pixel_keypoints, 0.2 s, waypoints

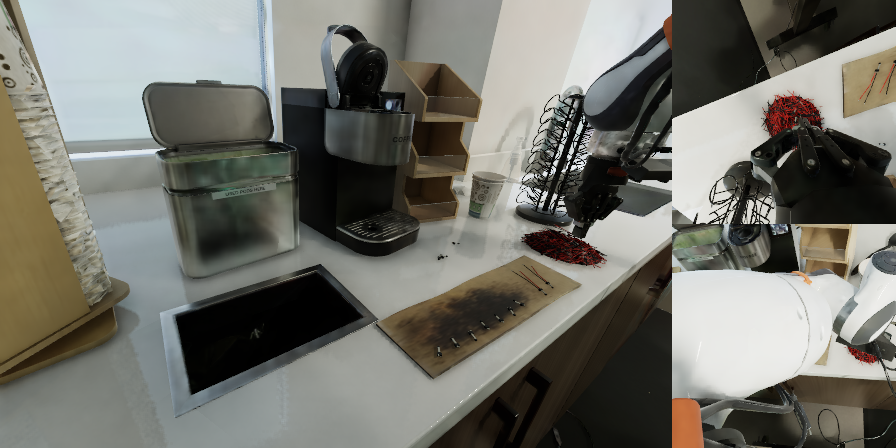R 539 17 652, -5 91 42, -98 4 -20, 4. Camera 331, 4 -91 -42

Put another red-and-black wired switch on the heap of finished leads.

R762433511743511509736512511
